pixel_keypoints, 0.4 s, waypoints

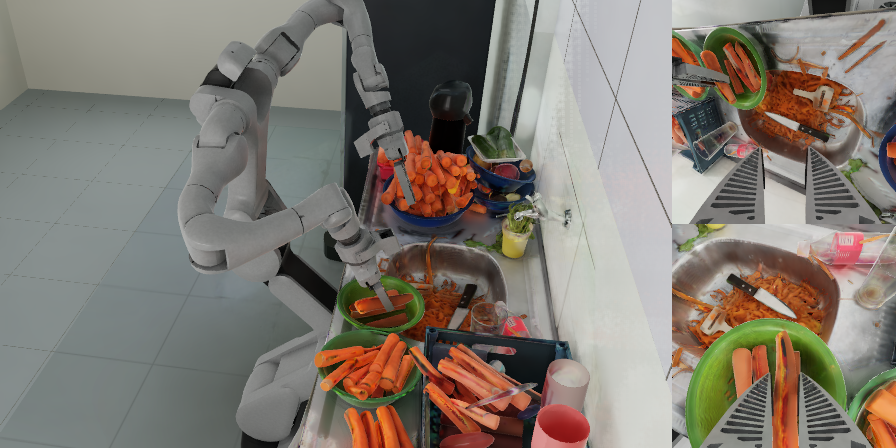R 127 195 1762, 39 69 61, 24 56 -79, 33. L 202 -70 1901, 33 94 7, 16 -13 98, 56. Base. Camera 1344, 0 -83 -56

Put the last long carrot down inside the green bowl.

R535583505550622499552630515 L560399500575460502573464498 B500500500
